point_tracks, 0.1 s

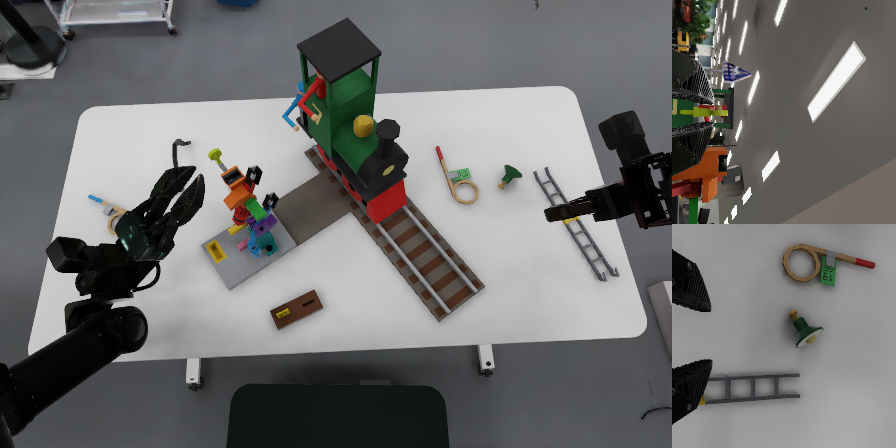R 433 -27 847, -19 10 98, 93 -29 21, 46. L -222 -76 688, 68 -69 -26, 61 72 -33, 18. Camera 856, -1 -39 -92
0: (608.1, 200.9, 0.729)
1: (544.6, 214.9, 0.840)
2: (572.5, 205.3, 0.854)
10: (151.8, 228.0, 0.718)
11: (201.3, 184.1, 0.681)
12: (189.2, 167.6, 0.694)

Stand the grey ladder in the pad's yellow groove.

0: (619.1, 201.6, 0.739)
1: (556.8, 214.9, 0.852)
2: (585.6, 204.5, 0.863)
10: (151.7, 228.0, 0.718)
11: (201.2, 184.2, 0.681)
12: (188.9, 167.4, 0.694)
